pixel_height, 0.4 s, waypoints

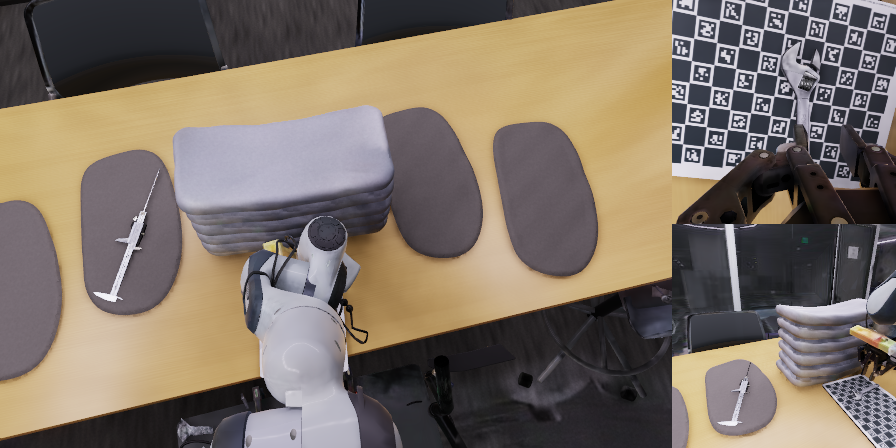R -42 1209 414, -13 99 9, -24 -12 96, 31. Camera 1299, 2 91 42, 100 -2 0

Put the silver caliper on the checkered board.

R257292087496454496510
